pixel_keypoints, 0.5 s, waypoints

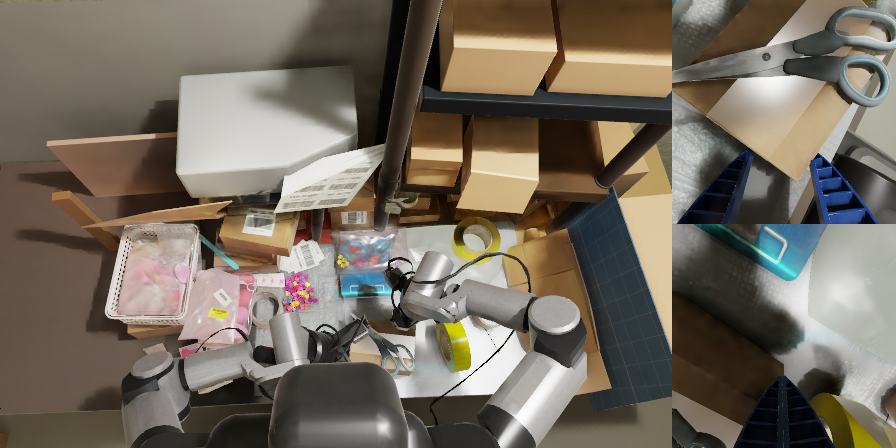R 188 241 1301, -1 39 92, 84 -49 22, 0. L 33 331 1270, 47 30 83, 54 65 -54, 50. Camera 1369, 0 -39 -92

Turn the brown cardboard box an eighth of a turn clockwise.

R586637491576656492582650492 L488684503517709505507675501
